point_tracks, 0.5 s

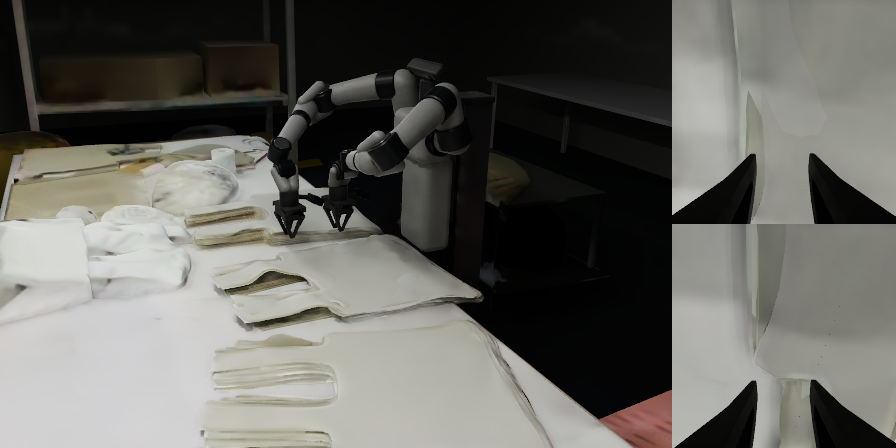R -139 26 2038, -1 94 35, 50 30 -81, 33. L 7 7 2097, 0 94 34, 51 29 -81, 32. Camera 820, 0 -94 -34
0: (289.1, 194.4, 1.996)
1: (285.8, 229.8, 2.059)
2: (293.7, 235.4, 2.016)
10: (338.2, 189.0, 2.056)
11: (342.6, 228.8, 2.076)
12: (333.9, 223.8, 2.118)

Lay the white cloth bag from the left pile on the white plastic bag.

0: (290.2, 192.8, 1.980)
1: (287.0, 228.3, 2.045)
2: (294.8, 234.2, 2.000)
10: (341.5, 188.6, 2.028)
11: (346.0, 229.1, 2.046)
12: (337.2, 224.0, 2.090)
